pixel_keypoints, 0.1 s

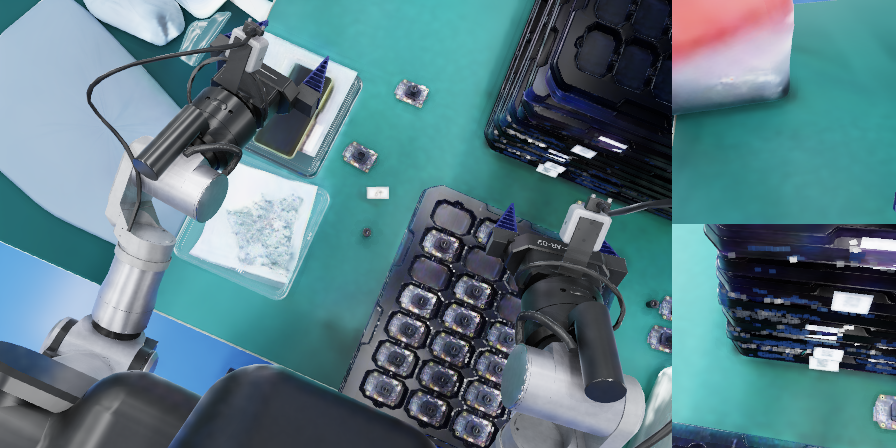R 289 -8 801, 19 -67 72, 97 24 -4, 103. L -60 -261 858, 52 -75 42, 84 53 -10, 103. Camera 1002, 0 -19 -98

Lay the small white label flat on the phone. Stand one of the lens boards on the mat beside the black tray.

R716598501666486504752518504 L413317502495273508429208505
